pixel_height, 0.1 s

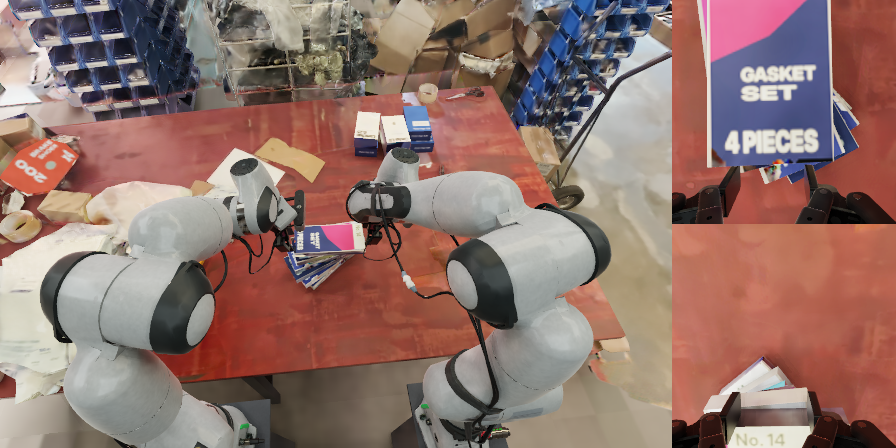R 77 955 606, -21 98 -2, 6 -1 -100, 60. L -165 953 584, 18 98 1, 3 1 -100, 58. Camera 1090, -2 83 56, 100 2 0

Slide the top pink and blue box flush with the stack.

R361234138500500501499 L297240142499499497501
